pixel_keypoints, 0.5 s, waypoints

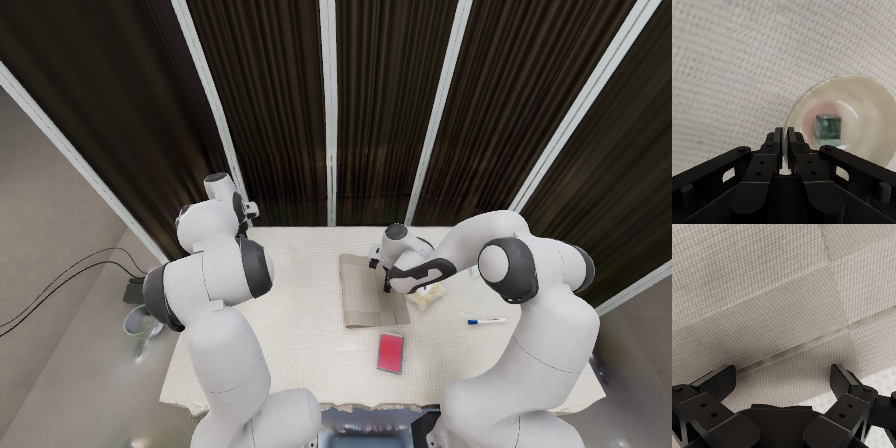R 222 218 1184, 10 59 80, 35 -77 53, 85. L -337 96 1126, 9 73 68, 39 60 -70, 4. Camera 1067, -3 -64 -77

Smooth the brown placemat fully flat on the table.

R561553484557591489562560483 L402504500413539503411536496
